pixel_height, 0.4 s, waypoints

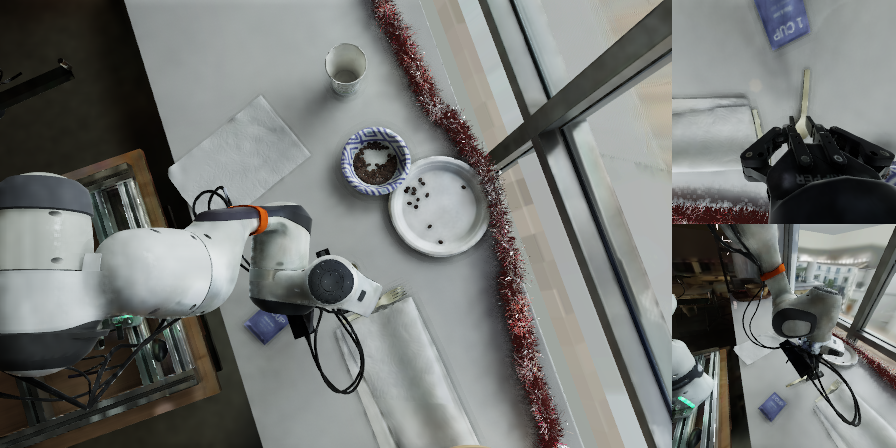R -8 1212 2, 2 100 0, -35 1 94, 25. Camera 1255, 0 99 10, 100 0 0

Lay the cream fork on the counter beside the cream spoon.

R374308049500489502501
